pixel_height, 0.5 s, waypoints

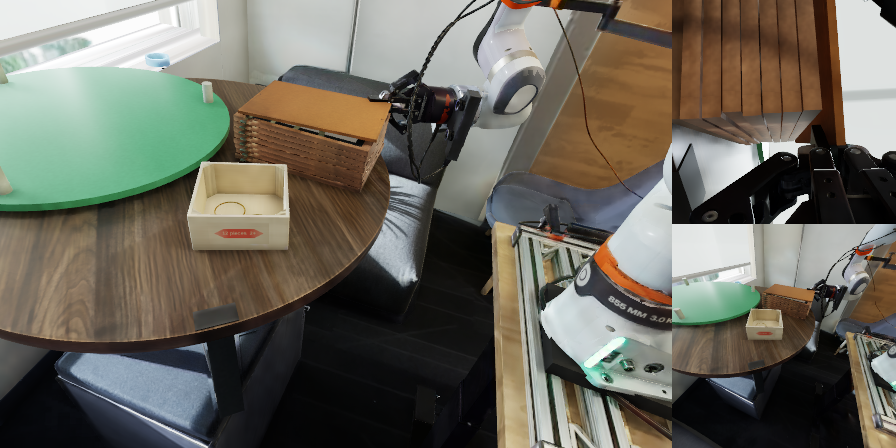R 111 296 736, -98 -3 -22, 2 -100 4, 7. Camera 391, 8 65 76, 99 -12 0

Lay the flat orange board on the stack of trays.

R373102094502501501493
